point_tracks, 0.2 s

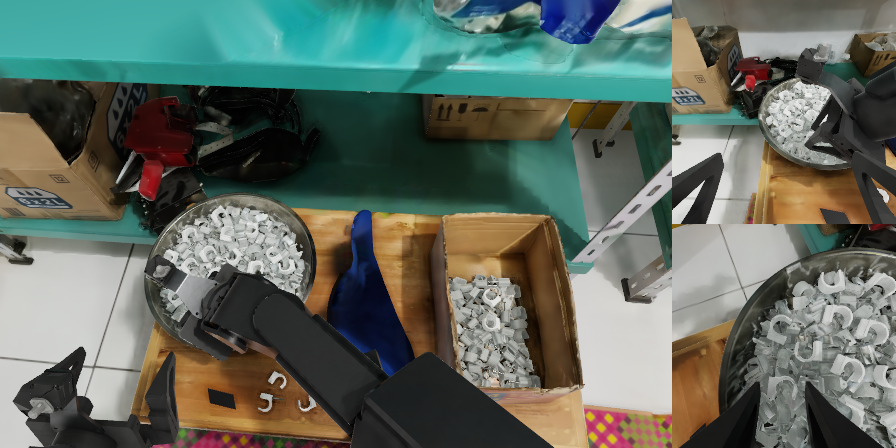R -176 118 673, -48 14 86, 45 -80 39, 35. L -233 151 544, 6 -65 76, 100 4 -4, 99. Camera 711, -3 -46 -89
0: (233.3, 311.7, 0.570)
1: (195.2, 328.6, 0.663)
2: (217.4, 293.7, 0.684)
10: (73.4, 473.7, 0.453)
11: (177.4, 364.2, 0.542)
12: (71.2, 358.3, 0.547)

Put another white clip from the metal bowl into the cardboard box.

0: (231.7, 310.6, 0.568)
1: (193.5, 327.5, 0.661)
2: (216.6, 291.4, 0.682)
10: (73.5, 473.7, 0.453)
11: (177.5, 364.3, 0.542)
12: (71.3, 358.3, 0.547)
